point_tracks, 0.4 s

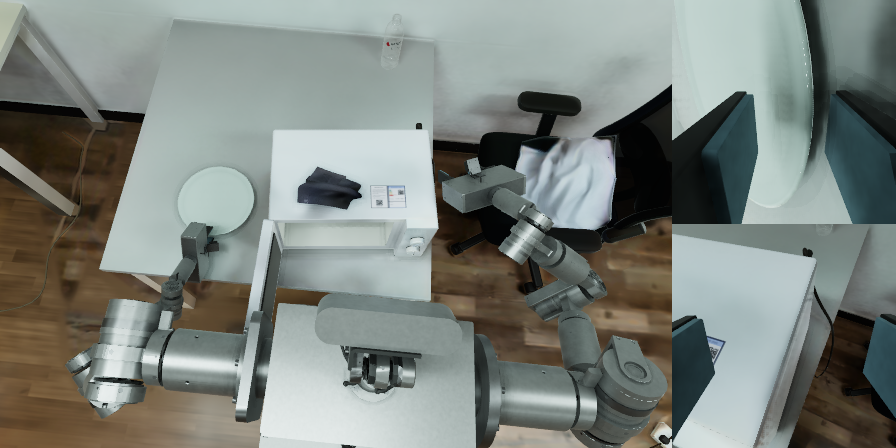R 287 -121 1056, -30 -40 87, 94 -28 19, 71. L -395 32 1366, 6 -46 88, -7 88 47, 30. Camera 1063, 2 -37 -93
0: (486.7, 189.9, 0.952)
1: (439.7, 178.1, 1.047)
2: (473.8, 168.3, 1.065)
10: (194.0, 254.9, 1.260)
11: (207.9, 241.4, 1.378)
12: (206.9, 227.2, 1.354)

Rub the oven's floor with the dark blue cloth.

0: (486.7, 189.9, 0.952)
1: (439.5, 178.1, 1.047)
2: (473.9, 168.3, 1.065)
10: (191.9, 253.6, 1.210)
11: (207.5, 240.7, 1.329)
12: (206.0, 225.7, 1.306)
